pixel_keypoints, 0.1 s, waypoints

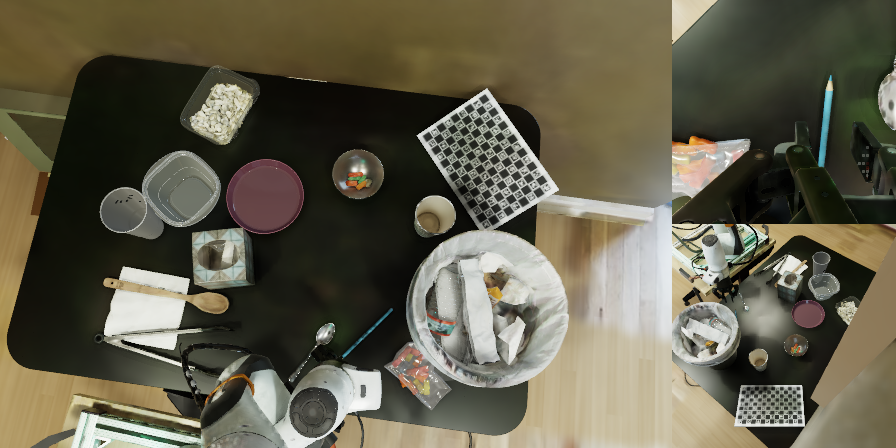R 17 300 1050, 15 9 98, -67 -72 17, 33. Camera 1188, 0 -22 -98

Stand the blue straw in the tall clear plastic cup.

R500730503518728502499696503
